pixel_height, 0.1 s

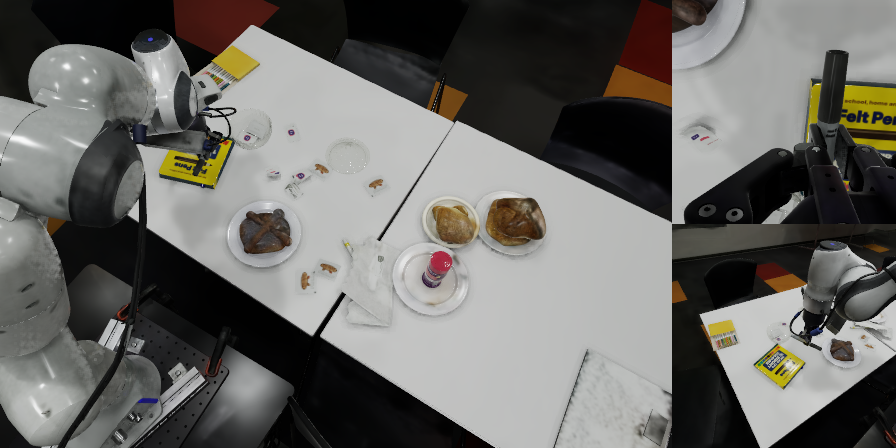R -318 931 667, 2 100 0, -98 2 21, 14. Camera 1072, 1 89 45, 100 -1 0

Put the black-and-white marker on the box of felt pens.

R181139120500502502486
